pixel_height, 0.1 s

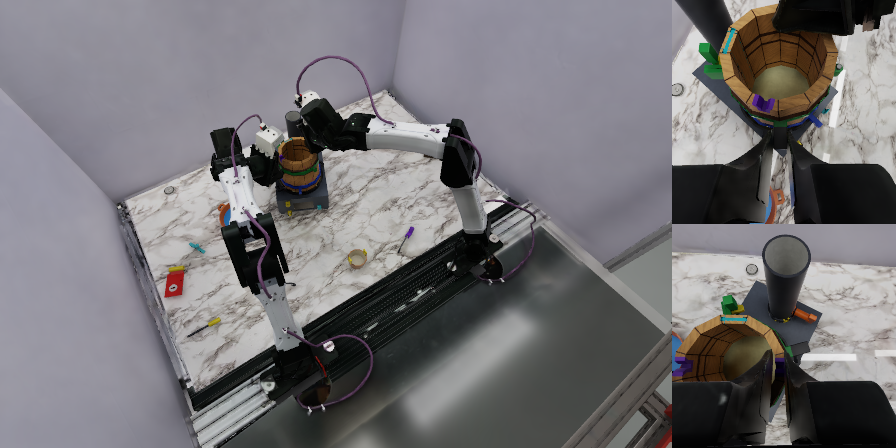R -79 725 753, -48 50 72, 81 -7 59, 13. L -166 754 656, 57 50 66, 77 -2 -64, 15. Camera 940, 0 85 53, 100 0 0

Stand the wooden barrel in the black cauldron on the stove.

R309142207501501500487 L279173176500500502485
